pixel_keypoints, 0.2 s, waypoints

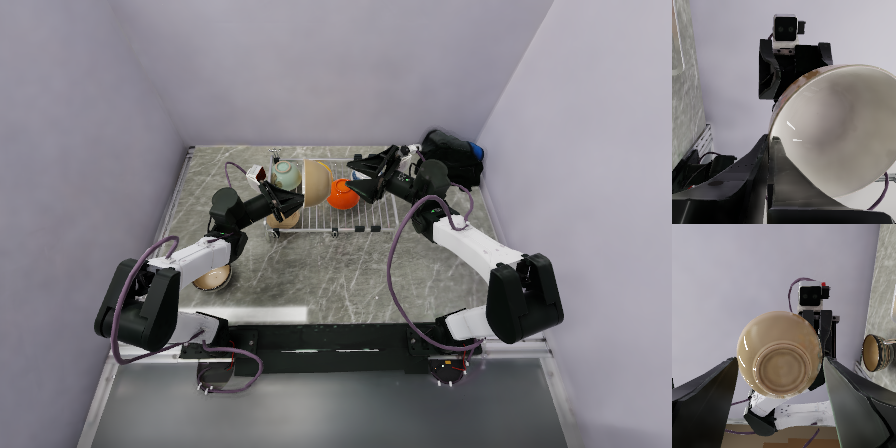R 44 -124 710, -84 -48 23, -3 48 87, 71. L -82 -68 730, 85 -48 23, -5 -51 -86, 5. Camera 855, 2 -51 -86

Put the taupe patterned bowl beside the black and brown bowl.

R553420548514377597520409576 L421484485461449529462455518
